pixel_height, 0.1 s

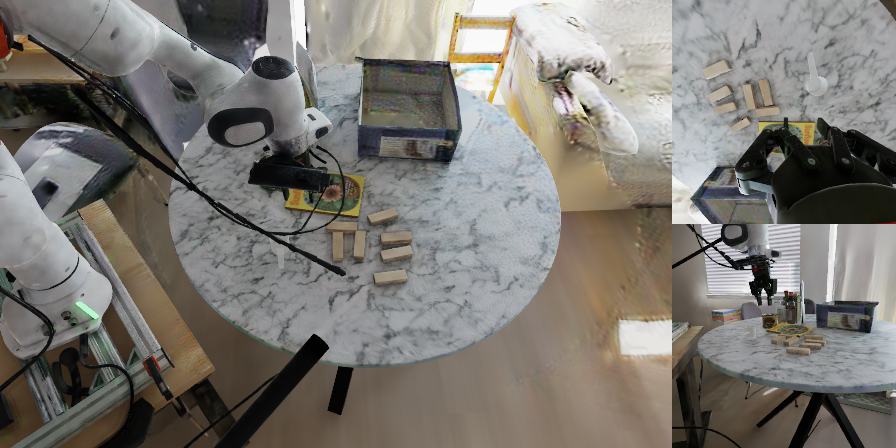R -80 797 673, 7 100 2, -98 6 19, 55. Camera 942, 0 80 60, 100 0 0

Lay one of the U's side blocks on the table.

R318206126499489504494
